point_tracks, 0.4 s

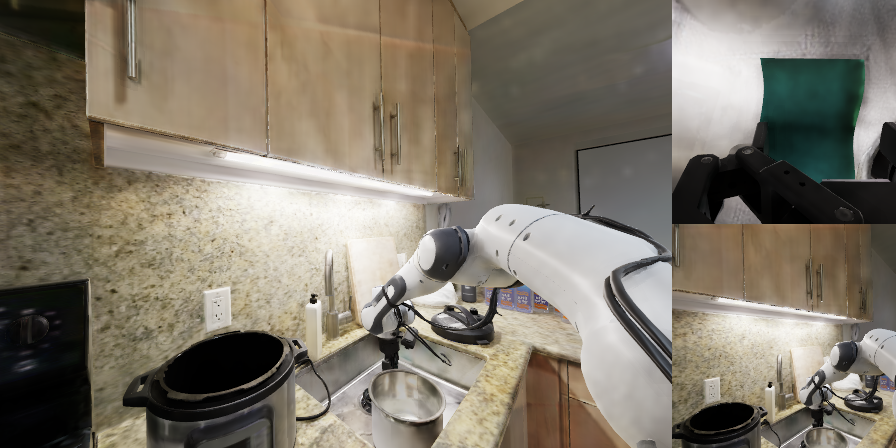R 209 573 849, 11 99 -8, -43 -2 -90, 79. Camera 588, -2 -100 1
0: (389.3, 347.5, 0.859)
1: (396.3, 373.9, 0.894)
2: (390.5, 389.9, 0.805)

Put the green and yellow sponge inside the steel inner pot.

0: (389.0, 343.0, 0.868)
1: (395.5, 368.9, 0.905)
2: (389.8, 384.5, 0.816)
